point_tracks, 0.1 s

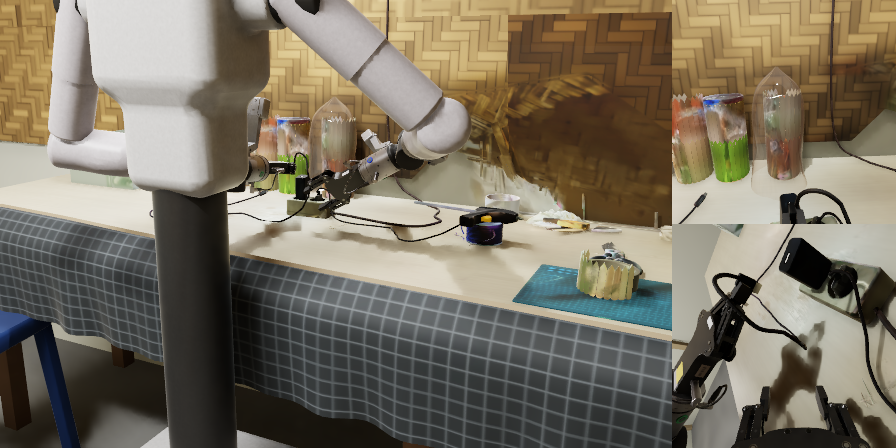R -43 -60 1501, -78 39 49, 60 68 42, 47. L -109 -136 1582, 43 -9 90, 90 12 -42, 6. Camera 408, 0 -97 -26
0: (359.2, 175.1, 1.442)
1: (307.9, 187.2, 1.487)
2: (326.1, 207.8, 1.515)
10: (263.7, 167.6, 1.475)
11: (295.1, 167.4, 1.577)
12: (285.6, 166.6, 1.588)

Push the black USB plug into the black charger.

0: (359.4, 175.0, 1.442)
1: (307.8, 186.8, 1.487)
2: (326.3, 207.8, 1.516)
10: (264.8, 168.0, 1.478)
11: (294.8, 167.6, 1.581)
12: (287.5, 166.9, 1.590)
